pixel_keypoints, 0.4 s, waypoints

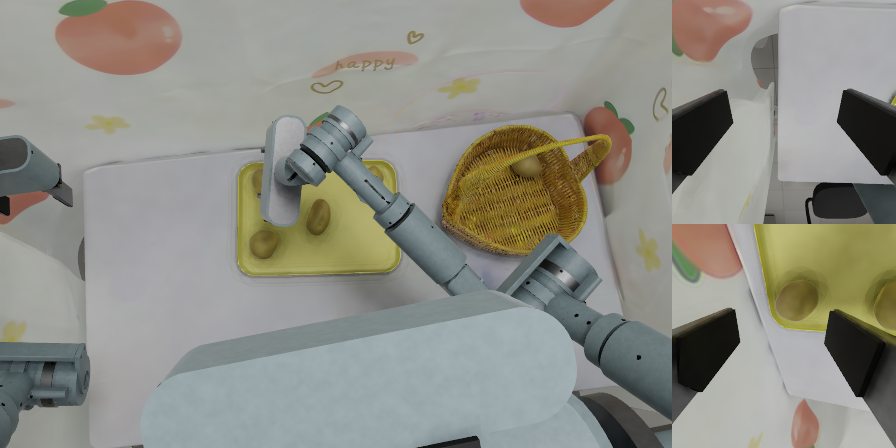R -117 -86 992, -26 -6 96, -9 100 4, 70. L -457 -36 876, -1 25 97, 99 -14 4, 88. Camera 1058, 0 -22 -98

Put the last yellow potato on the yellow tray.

R511463483493429488508499490 L158429502238459502167474502
